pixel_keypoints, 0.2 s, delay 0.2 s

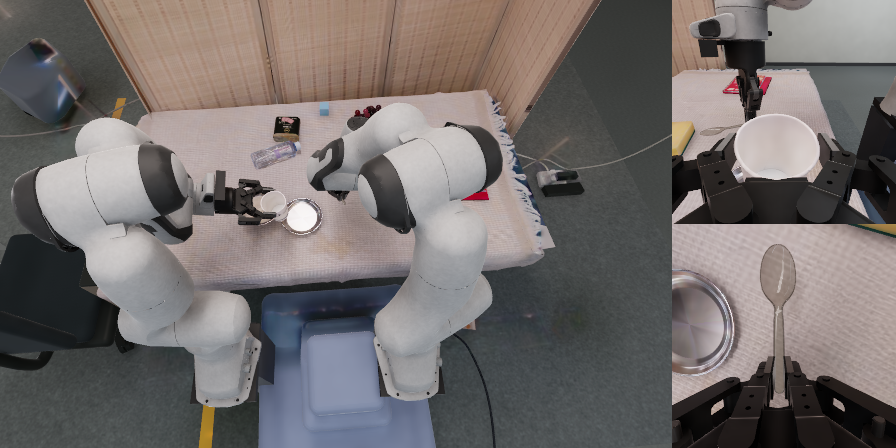R 18 -92 1212, -13 46 88, 86 -39 33, 9. L -184 -60 1084, 95 4 30, 10 89 -44, 68. Camera 1116, 0 -46 -89

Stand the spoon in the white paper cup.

R472405453457443445462446442 L359457524404473528401436527
